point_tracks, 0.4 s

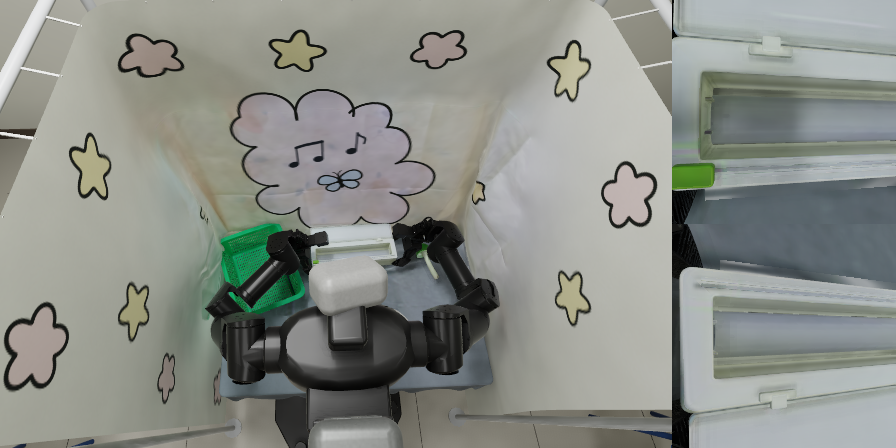R 225 125 1545, -51 43 75, -8 -89 45, 89. L -90 153 1534, 33 40 86, 10 89 -45, 89. Camera 1447, 1 -45 -89
0: (408.5, 242.7, 1.455)
1: (391.7, 266.1, 1.520)
2: (387.8, 242.0, 1.569)
10: (302.7, 251.2, 1.432)
11: (315.3, 273.2, 1.510)
12: (313.5, 248.8, 1.559)

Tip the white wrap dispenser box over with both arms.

0: (411.6, 240.8, 1.411)
1: (393.3, 260.3, 1.489)
2: (390.4, 240.5, 1.521)
10: (302.5, 249.2, 1.388)
11: (315.1, 266.9, 1.480)
12: (313.7, 247.0, 1.510)
